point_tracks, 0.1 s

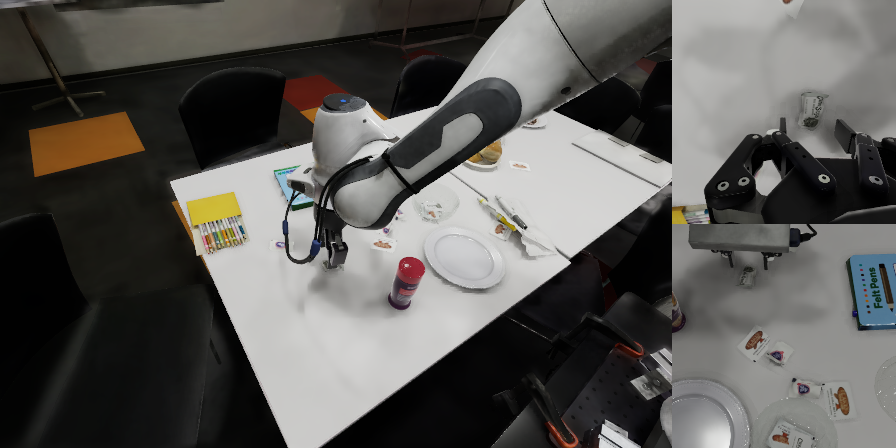R -16 67 725, -8 70 71, 28 69 -66, 61. Camera 601, 7 -70 -71
0: (332.5, 215.1, 0.640)
1: (324.1, 241.1, 0.752)
2: (333.9, 268.8, 0.698)

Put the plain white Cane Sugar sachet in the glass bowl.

0: (336.9, 214.4, 0.633)
1: (329.2, 240.4, 0.745)
2: (338.3, 268.5, 0.692)
